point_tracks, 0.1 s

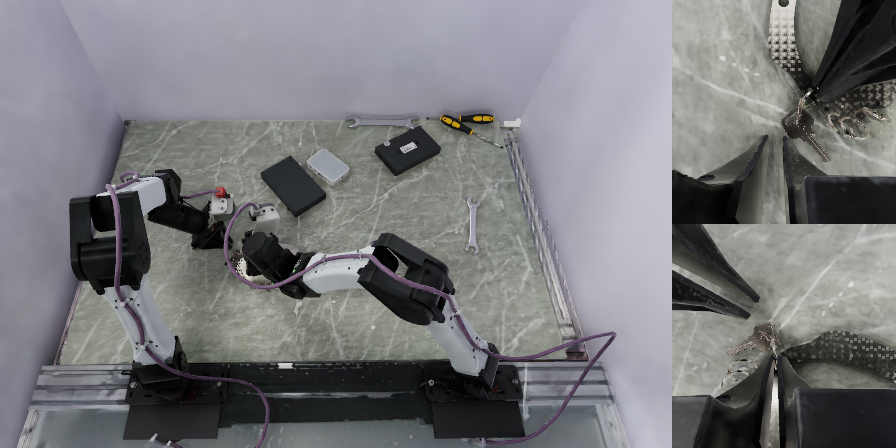R -209 71 1029, -55 -34 76, 83 -19 52, 4. L -258 44 1043, 77 31 56, 11 80 -59, 12. Camera 957, 3 -51 -86
0: (270.0, 275.6, 0.938)
1: (243.2, 255.1, 1.023)
2: (252.6, 252.8, 1.035)
10: (180.0, 227.3, 0.976)
11: (228.2, 247.8, 1.034)
12: (228.7, 236.9, 1.053)

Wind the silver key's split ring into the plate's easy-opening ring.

0: (270.0, 275.6, 0.938)
1: (244.0, 254.9, 1.024)
2: (251.9, 253.0, 1.034)
10: (181.7, 226.8, 0.975)
11: (229.0, 251.7, 1.024)
12: (230.9, 240.5, 1.044)
